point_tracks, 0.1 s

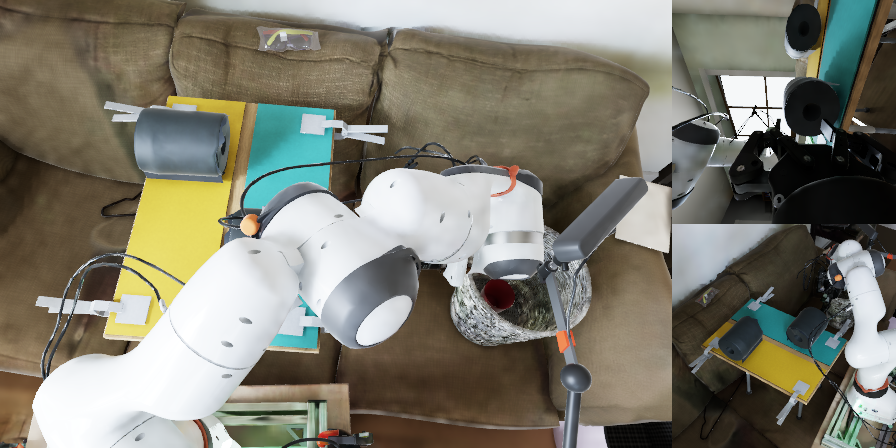R 24 42 859, -100 -4 -5, -6 42 91, 74. Camera 1413, 6 -43 -90
0: (414.0, 249.2, 0.865)
1: (351.7, 236.8, 0.817)
2: (347.2, 256.0, 0.902)

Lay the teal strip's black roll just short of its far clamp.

0: (413.6, 248.4, 0.858)
1: (350.9, 234.0, 0.810)
2: (346.1, 254.4, 0.894)
